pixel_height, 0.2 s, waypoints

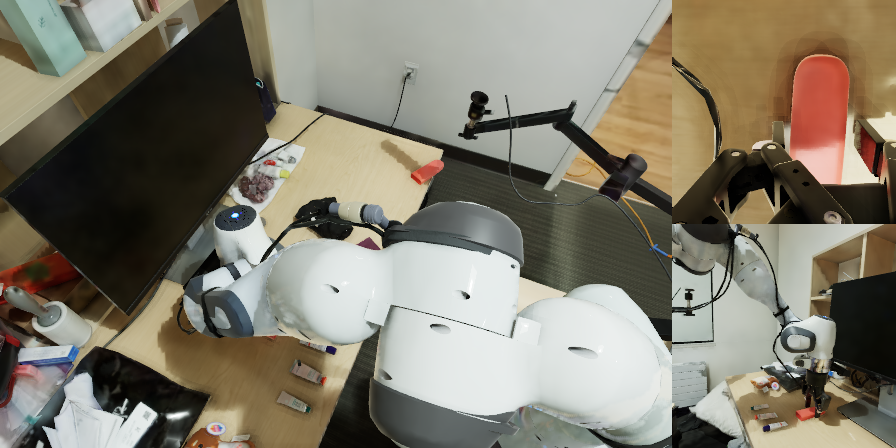R -181 899 372, -5 99 -10, 41 11 90, 55. Camera 921, 0 82 57, 100 0 0

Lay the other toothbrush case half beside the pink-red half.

R256304080498492496499
